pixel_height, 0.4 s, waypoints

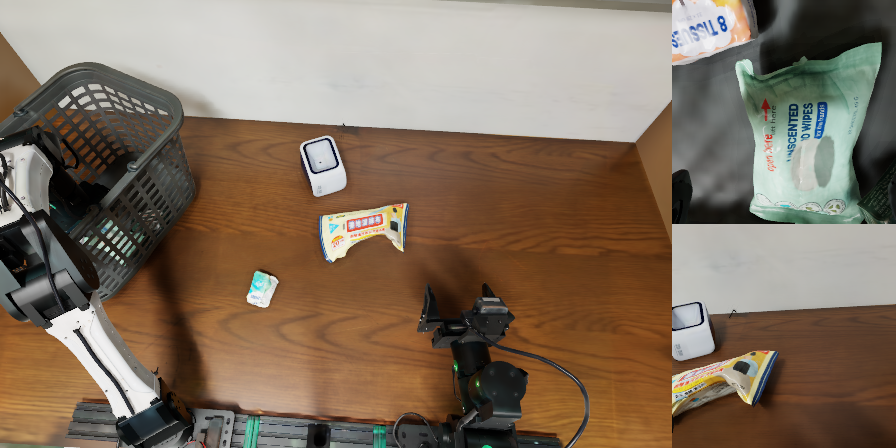R 215 662 227, -4 8 100, 100 8 4, 98. L -492 746 389, -1 100 -4, 50 5 86, 86. Camera 847, 1 88 48, 100 -1 0

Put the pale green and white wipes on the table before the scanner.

R456291185 L114239048499497491499
